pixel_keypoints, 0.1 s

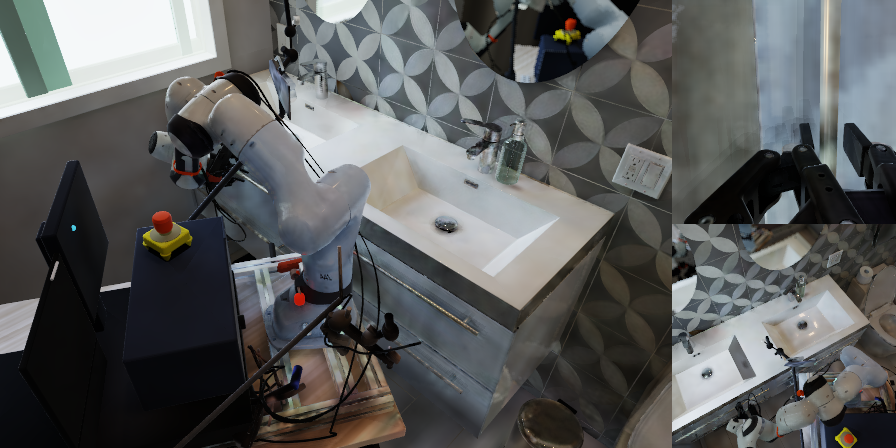R -321 -168 1679, 63 20 75, -46 87 16, 30. Camera 802, 0 -78 -62

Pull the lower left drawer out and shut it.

R375408487407411487400435488
